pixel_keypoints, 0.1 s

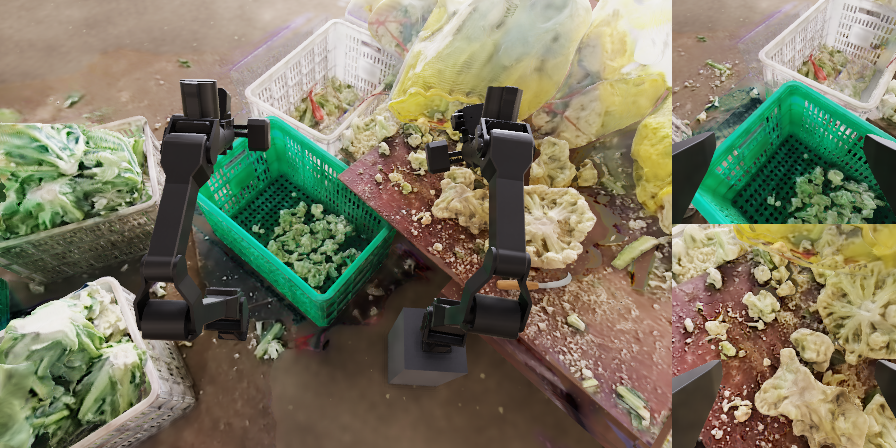R 275 -156 848, 4 -18 98, 98 -17 -7, 86. L -221 -203 835, 1 -39 92, 100 5 1, 86. Camera 931, 0 -46 -89

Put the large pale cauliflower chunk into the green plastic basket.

R653389522611418520656390523 L379372500422358500370354500
